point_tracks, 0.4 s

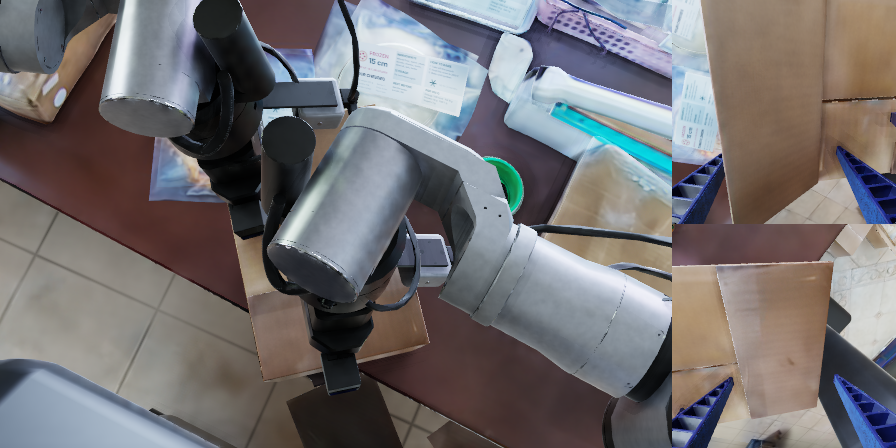R -15 94 784, -3 37 93, 21 91 -36, 103. L -81 -46 828, 20 29 93, 21 92 -34, 103. Camera 1004, 0 -20 -98
0: (323.3, 283.2, 0.672)
1: (308.7, 261.7, 0.806)
2: (334.1, 381.2, 0.762)
10: (219.4, 133.2, 0.716)
11: (269.4, 234.1, 0.808)
12: (248.5, 127.4, 0.849)

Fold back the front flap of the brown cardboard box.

0: (326.4, 298.6, 0.668)
1: (311.0, 275.4, 0.801)
2: (337.4, 396.2, 0.757)
10: (217.7, 133.8, 0.719)
11: (266.9, 234.2, 0.811)
12: (245.8, 127.9, 0.852)
